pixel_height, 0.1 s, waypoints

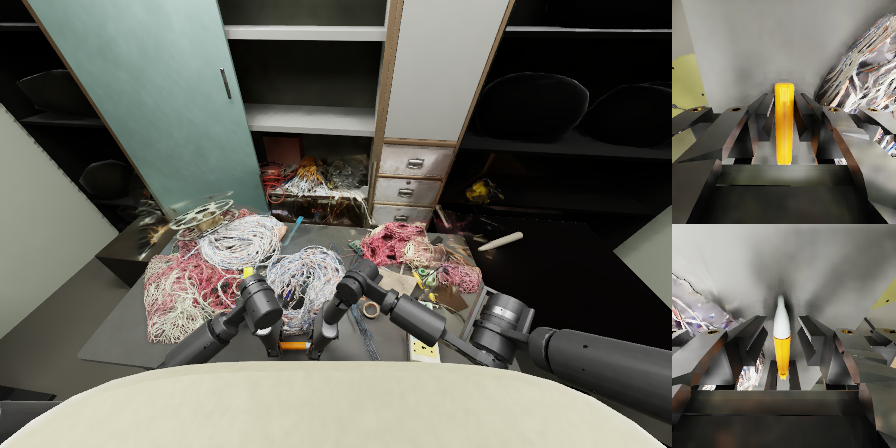R -77 770 269, -31 95 1, -2 0 -100, 34. L -178 780 271, 1 100 -1, 1 1 100, 21. Base. Camera 800, 0 68 73, 100 0 0

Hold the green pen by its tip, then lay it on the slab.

R311345027500500500502 L280345021500500500494 B500500500
